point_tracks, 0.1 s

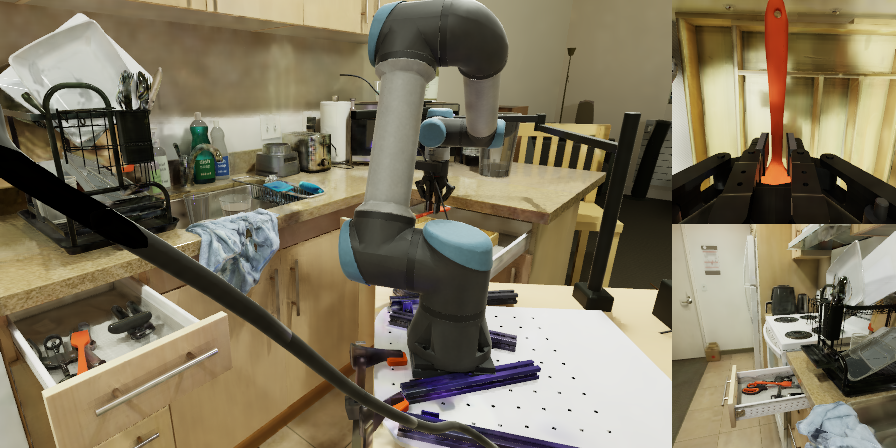R 308 -53 1321, 0 95 33, -75 -22 63, 15. Camera 370, 0 -95 -31
0: (435.8, 170.2, 1.282)
1: (437.9, 208.5, 1.310)
2: (427.9, 206.4, 1.332)

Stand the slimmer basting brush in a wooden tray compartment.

0: (439.8, 171.5, 1.295)
1: (439.5, 209.0, 1.327)
2: (433.9, 207.8, 1.340)
